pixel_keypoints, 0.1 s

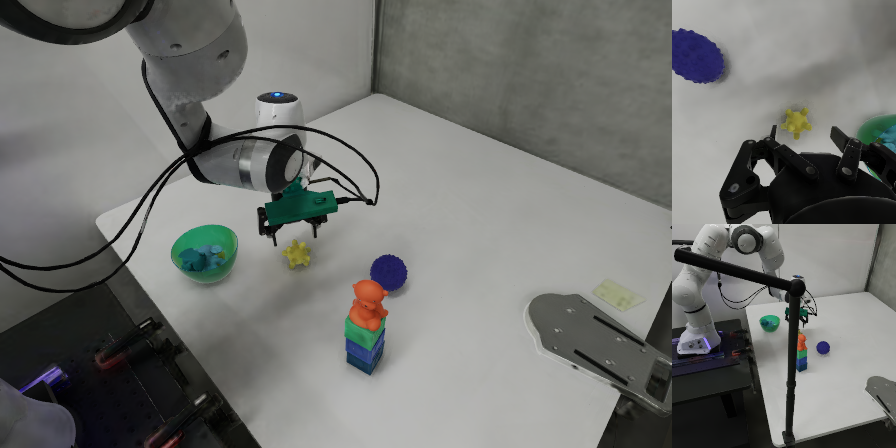R -94 37 852, 1 73 68, -96 20 -20, 88. Camera 705, 0 -73 -68

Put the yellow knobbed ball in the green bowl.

R456465511484517513436533508
